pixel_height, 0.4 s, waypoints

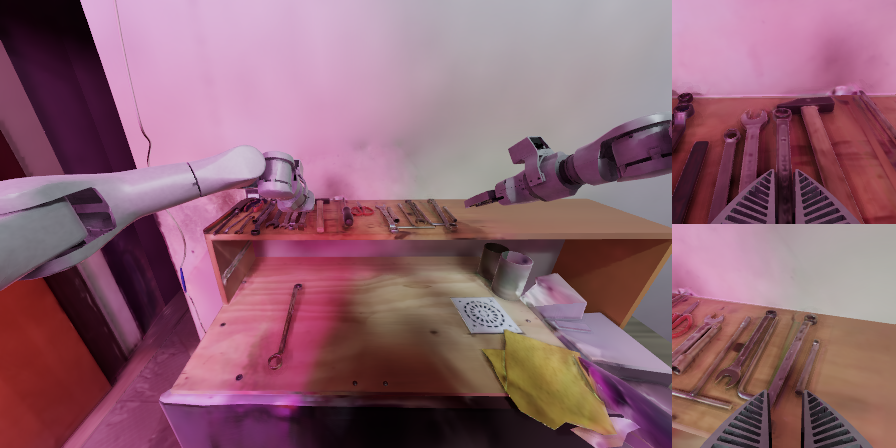R 383 236 649, -21 55 81, 97 1 25, 27. L -109 297 778, 4 55 84, 100 0 -5, 14. Base. Camera 611, 0 41 91, 100 1 0

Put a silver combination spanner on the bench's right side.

R474203375500500500501 L304204334501500500486 B500500500
